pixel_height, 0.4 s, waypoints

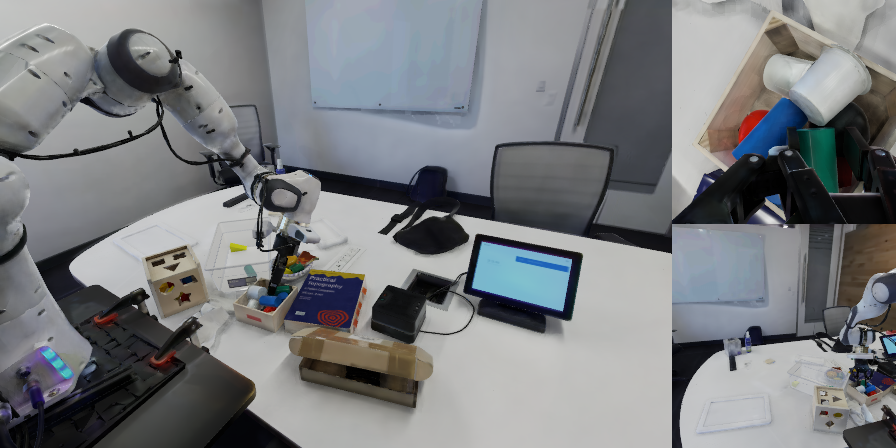R -209 589 764, -37 88 -31, -15 27 95, 37. Camera 660, -2 45 89, 100 4 0

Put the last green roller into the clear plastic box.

R272288071497500499463
